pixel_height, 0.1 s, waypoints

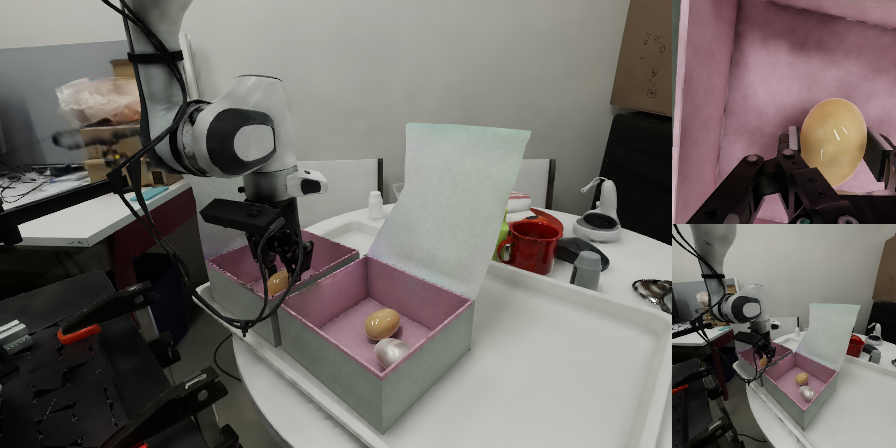R -115 348 566, -2 100 -2, -83 0 55, 44. Camera 390, -2 39 92, 100 6 0

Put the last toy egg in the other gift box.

R287284032502503499461
